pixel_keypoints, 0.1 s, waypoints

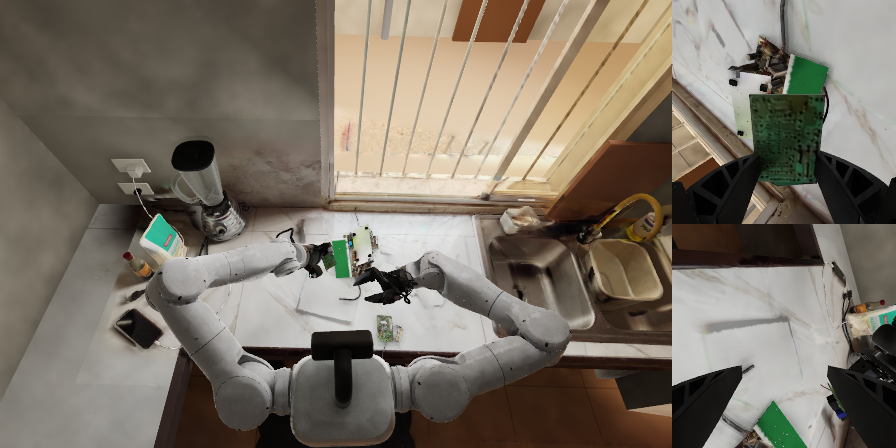R 87 218 1152, -81 35 47, -55 -72 -42, 70. L -35 107 1245, 48 4 88, -76 51 40, 48. Camera 1229, 1 -55 -83

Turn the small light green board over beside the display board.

R555582538521599517517575486 L461570487490564454494557453
